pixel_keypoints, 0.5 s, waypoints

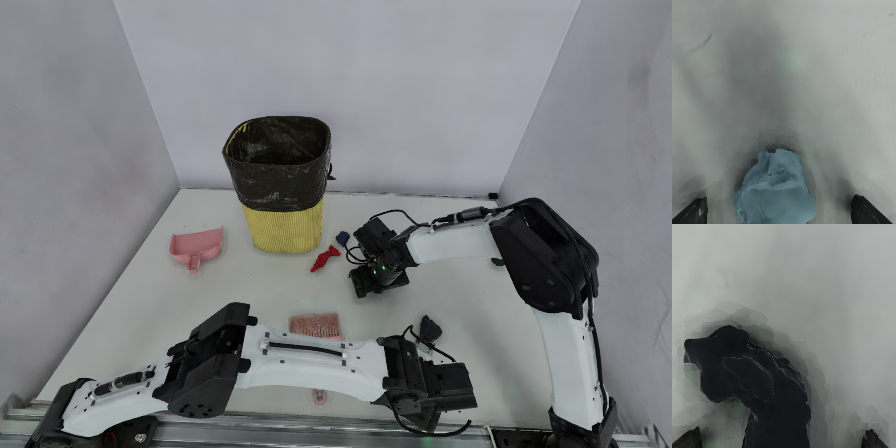R 95 155 832, -14 45 89, 95 -21 25, 85. L 133 331 634, 19 45 87, 86 35 -37, 84. Camera 682, 2 -75 -66

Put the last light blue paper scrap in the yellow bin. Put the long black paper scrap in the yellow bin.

R550569499519598501554584498 L568751506592773506545732503
